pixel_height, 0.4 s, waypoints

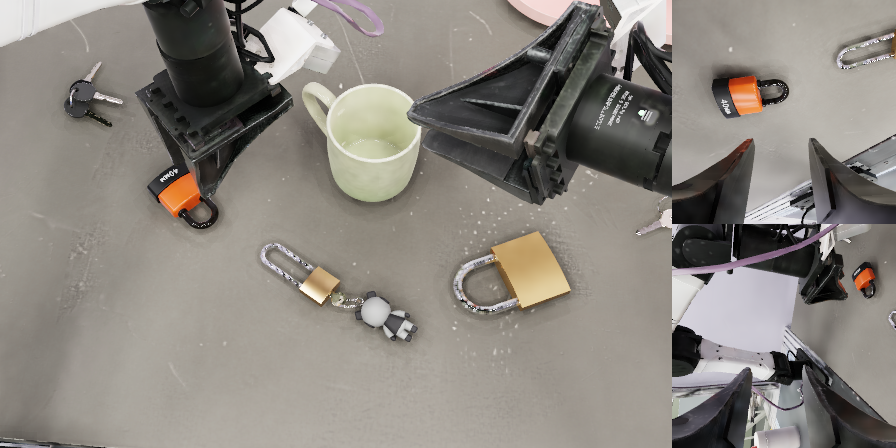R 65 459 329, -80 21 56, 31 94 9, 41. L -128 640 409, 10 99 -6, 59 -11 -80, 45. Camera 728, -1 88 48, 100 1 0

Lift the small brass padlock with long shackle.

R480129279474496516499 L297240076509608483499
